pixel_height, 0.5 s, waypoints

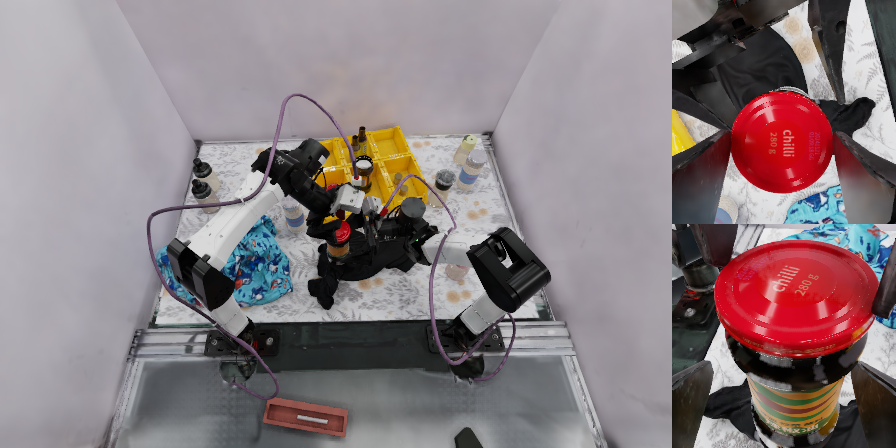R -9 766 397, -99 0 -17, -17 5 98, 87. L -14 693 403, 67 72 -19, -26 -1 -96, 65. Camera 949, -3 86 51, 100 3 0

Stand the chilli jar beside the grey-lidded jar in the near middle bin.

R340241190502502501429 L339228256500500500459
